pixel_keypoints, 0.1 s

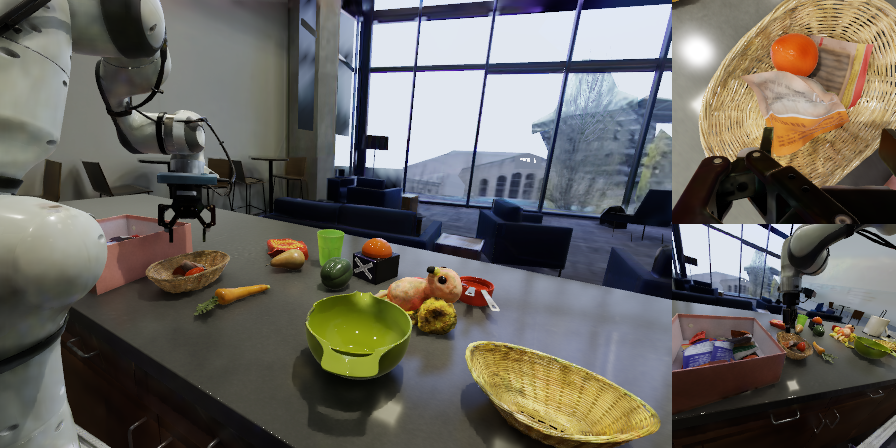R -404 48 891, 1 100 -2, -95 0 -32, 79. Camera 382, 4 -97 -23

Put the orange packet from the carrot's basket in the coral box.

R356465509374530510338531511
